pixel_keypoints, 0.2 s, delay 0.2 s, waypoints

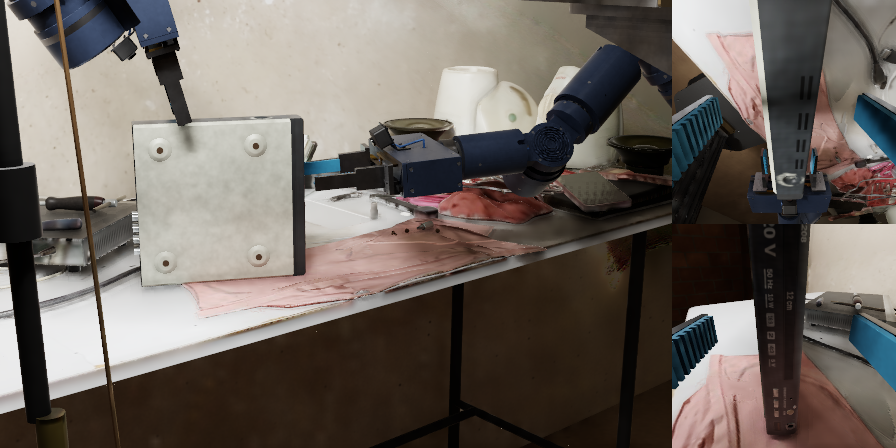R -22 -60 1242, -97 13 -19, -22 -26 94, 77. L -184 -136 1181, 25 92 30, -22 -25 94, 79. Camera 394, 0 -97 -26

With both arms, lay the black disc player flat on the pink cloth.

R558414495472443499459421492 L318210505347349501351368511
